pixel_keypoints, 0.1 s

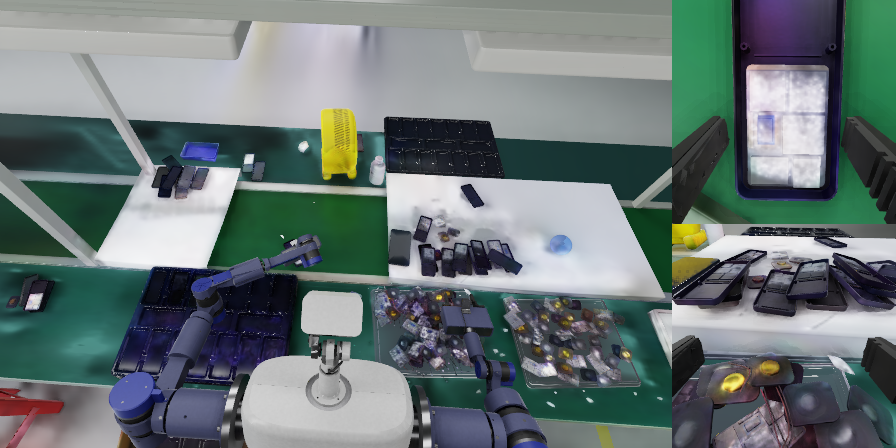R 434 259 1281, 5 -58 82, 100 4 -4, 82. L -152 133 1464, -18 29 94, 86 -41 29, 57. Camera 1308, 1 -56 -83

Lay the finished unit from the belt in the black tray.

R629650499 L465539500467546496459552504
